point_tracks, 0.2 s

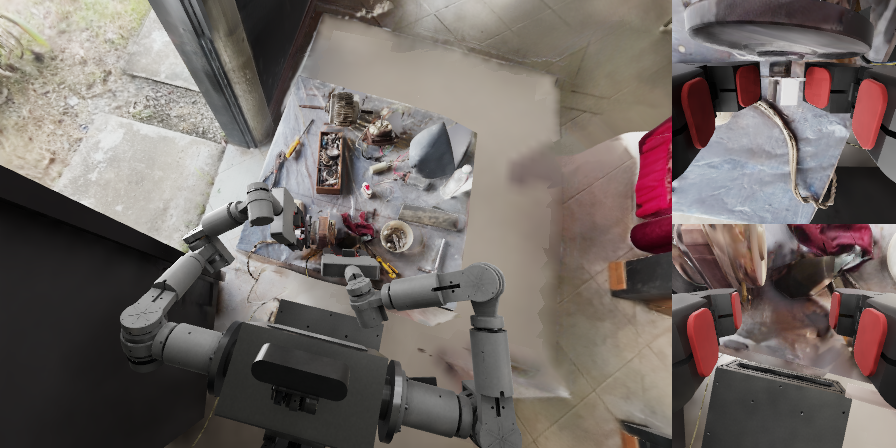R 28 117 1218, -6 -8 99, 100 7 6, 106. L -147 43 1300, 16 31 94, -2 95 -31, 24. Camera 1303, 0 -30 -95
0: (346.0, 260.2, 1.099)
1: (327.0, 253.0, 1.214)
2: (359.3, 255.1, 1.222)
10: (292.1, 225.4, 1.188)
11: (300.3, 239.4, 1.294)
12: (301.0, 229.2, 1.307)

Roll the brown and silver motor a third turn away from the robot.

0: (343.1, 261.6, 1.106)
1: (324.1, 254.6, 1.220)
2: (356.2, 256.1, 1.230)
10: (292.9, 225.5, 1.187)
11: (301.3, 238.5, 1.294)
12: (301.8, 230.4, 1.305)
